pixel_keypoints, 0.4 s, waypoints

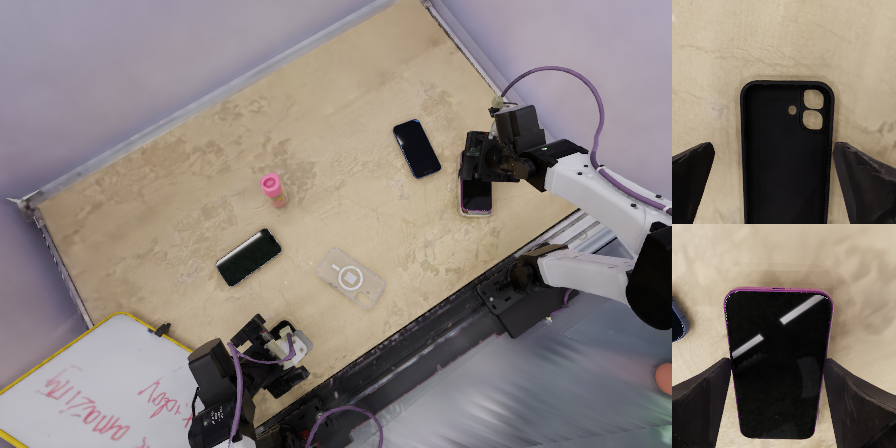R 329 -122 840, -4 -23 97, 100 5 5, 71. L -128 255 761, 39 -28 88, 67 74 -6, 90. Camera 837, 0 -20 -98

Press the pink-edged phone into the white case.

R666431504625425506657427504 L404737499457711500422651500
